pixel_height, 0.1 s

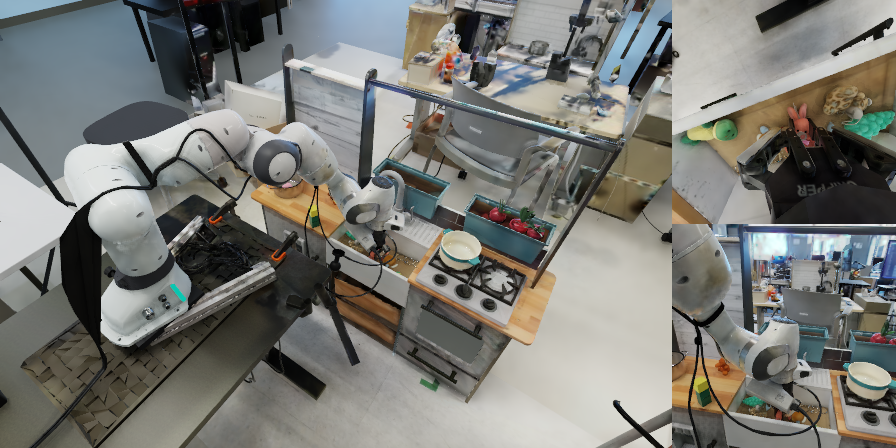R 136 1067 888, 0 100 -2, -57 2 82, 24. Camera 1152, 0 71 70, 100 0 0

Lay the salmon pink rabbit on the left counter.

R373247131500500501477
